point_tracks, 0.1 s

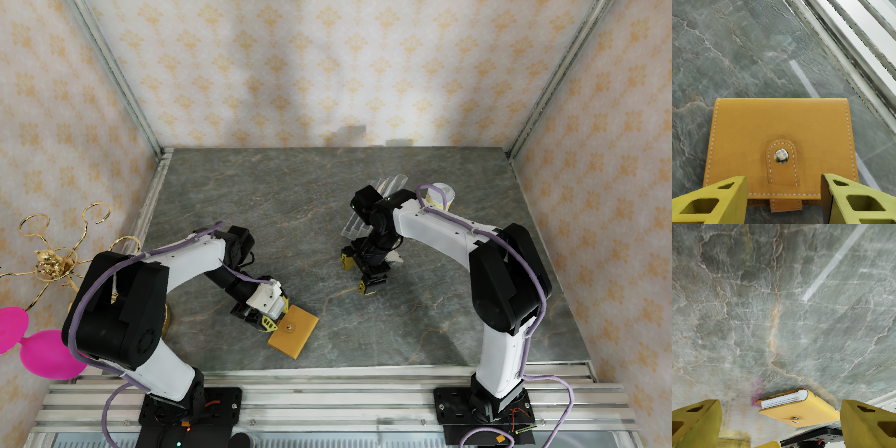R 42 131 835, -38 69 61, 48 72 -50, 57. L -127 214 789, 62 69 39, -48 72 -51, 32. Camera 829, 2 -56 -83
0: (376.9, 246.4, 0.762)
1: (345.8, 266.7, 0.855)
2: (362.3, 292.5, 0.816)
10: (240.7, 286.5, 0.743)
11: (272.8, 329.7, 0.776)
12: (285.8, 309.8, 0.802)

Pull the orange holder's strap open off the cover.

0: (377.0, 246.4, 0.762)
1: (345.9, 266.7, 0.855)
2: (362.3, 292.3, 0.816)
10: (246.3, 291.6, 0.752)
11: (278.0, 333.6, 0.786)
12: (290.5, 313.9, 0.812)
